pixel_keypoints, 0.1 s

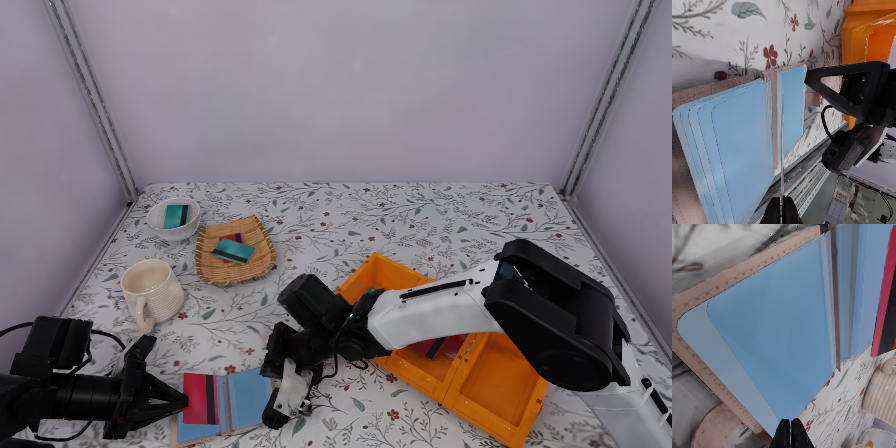R -118 247 716, -70 49 52, -71 -57 -41, 0. L -235 267 633, 83 26 49, 49 -75 -43, 0. Camera 668, -2 -76 -65

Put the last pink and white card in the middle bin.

R480678490439722489429715489 L250752502343754485340762484
